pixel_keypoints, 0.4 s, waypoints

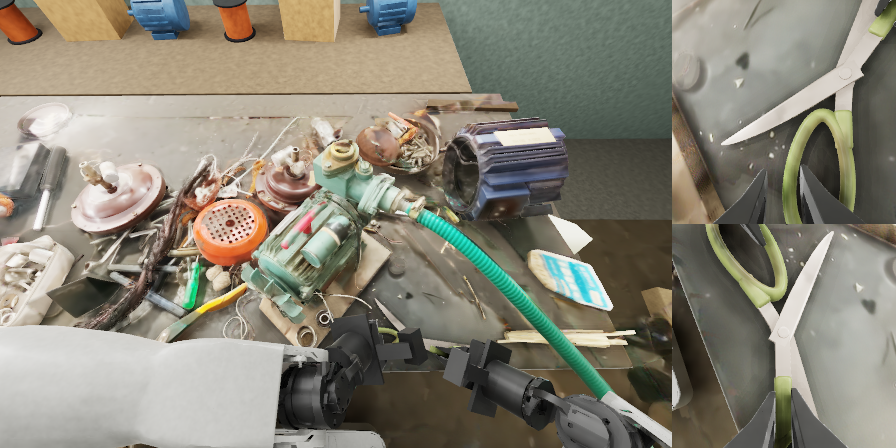R 188 230 487, -51 -1 86, 40 -89 22, 10. L 69 194 500, 45 0 89, 24 96 -13, 20. Camera 556, -1 -50 -87

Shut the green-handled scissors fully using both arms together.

R677747500604702502607685498 L510700516540670514536651511
